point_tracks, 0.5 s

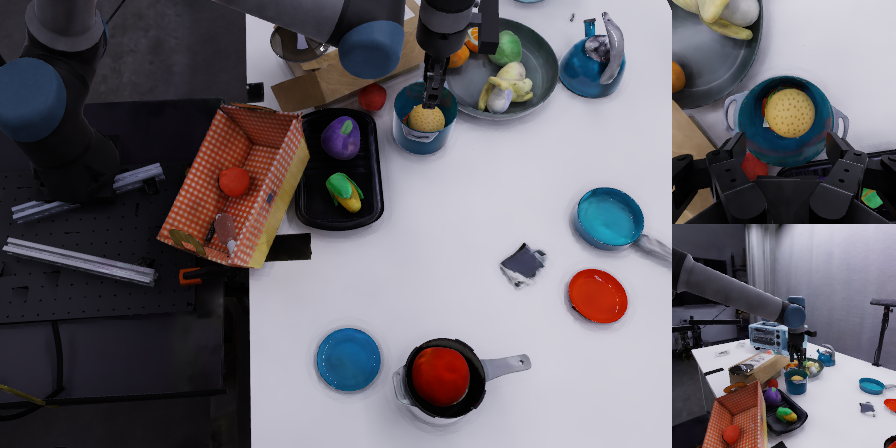R 159 -235 997, 0 44 90, -11 89 -44, 70. Camera 926, -1 -45 -89
0: (441.3, 32.7, 0.889)
1: (431.3, 64.2, 1.017)
2: (429.0, 106.4, 0.977)

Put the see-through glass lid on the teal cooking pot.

0: (436.7, 25.9, 0.888)
1: (425.0, 58.8, 1.015)
2: (426.9, 100.7, 0.975)
